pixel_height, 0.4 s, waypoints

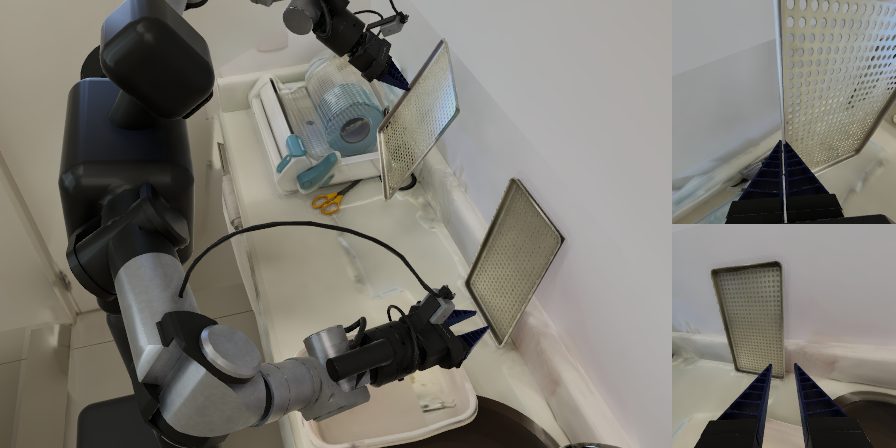R 244 838 632, 86 12 49, 49 4 -87, 33. L 158 707 1181, 81 57 -16, -24 6 -97, 5. Camera 997, 0 69 72, 100 0 0

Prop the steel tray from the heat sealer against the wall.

R478321158500500500501 L427132207486478465495
